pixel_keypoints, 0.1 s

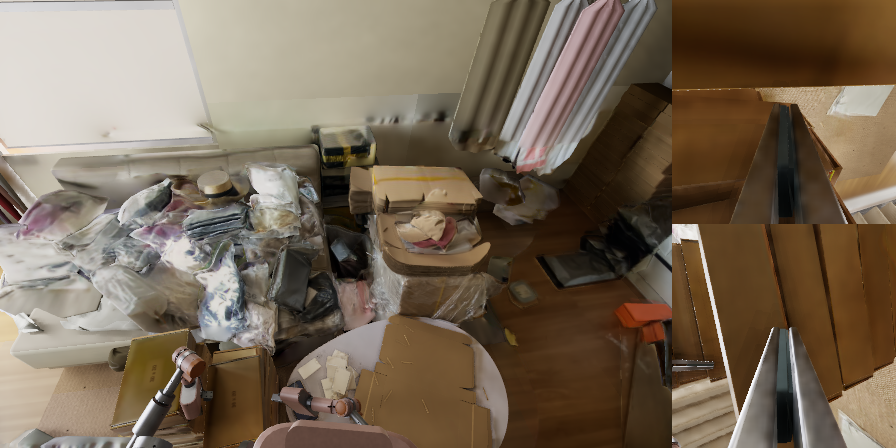R -227 650 1217, -85 15 50, 44 72 54, 0. L -479 656 1134, -2 88 48, 27 47 -84, 0. Camera 1428, 1 -70 -71

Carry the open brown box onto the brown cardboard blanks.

R465764500 L357747501364784501364776501
